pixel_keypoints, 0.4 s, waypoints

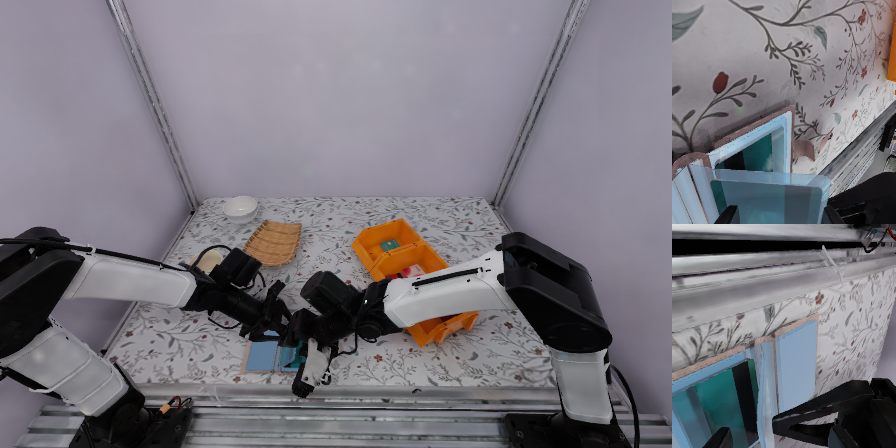R -92 261 626, -69 53 50, -72 -55 -41, 52. L -110 245 667, 72 57 40, 69 -54 -48, 43. Camera 666, -1 -77 -64

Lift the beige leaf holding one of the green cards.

R495652500468691498445672502 L408623500460652503445666498
